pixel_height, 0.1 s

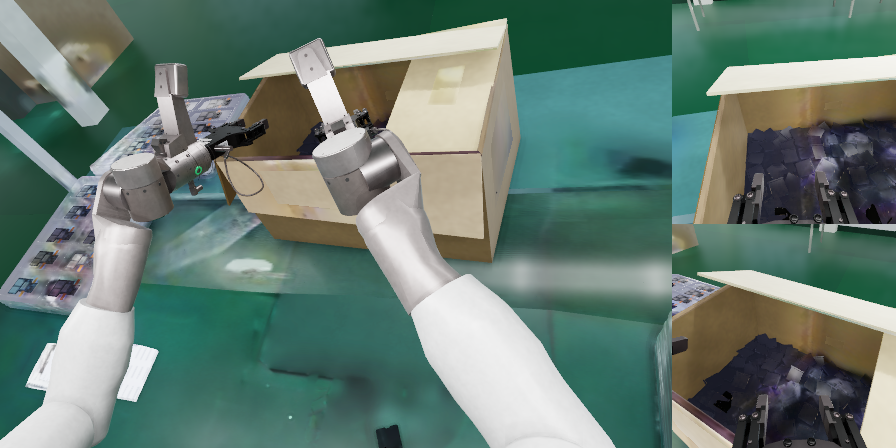R -137 434 602, -18 38 91, 98 0 20, 49. L -313 430 663, 38 37 85, 91 0 -40, 49. Camera 759, -25 73 64, 95 32 0

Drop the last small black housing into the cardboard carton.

R338130325500500500501 L244134330500500500501
